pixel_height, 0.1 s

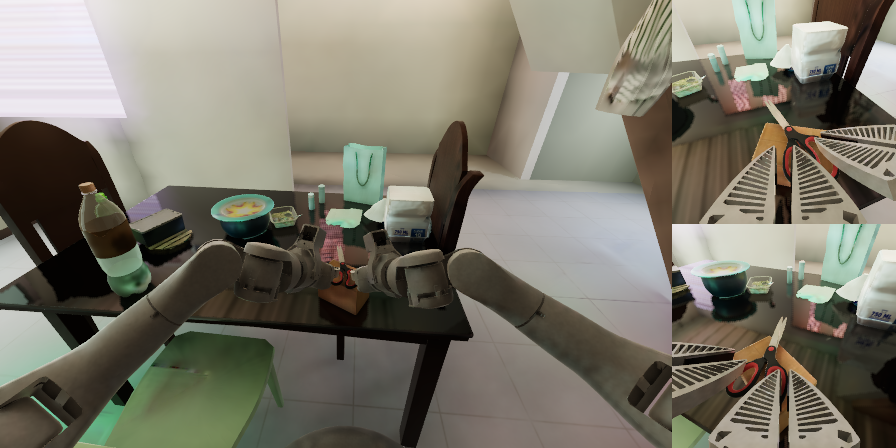R 58 498 581, -25 62 75, 95 0 31, 9. L -15 481 574, 30 61 73, 92 0 -38, 19. Base. Camera 623, 0 51 86, 100 0 0

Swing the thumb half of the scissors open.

R357273125500500500491 L331271136500499500500 B500500500
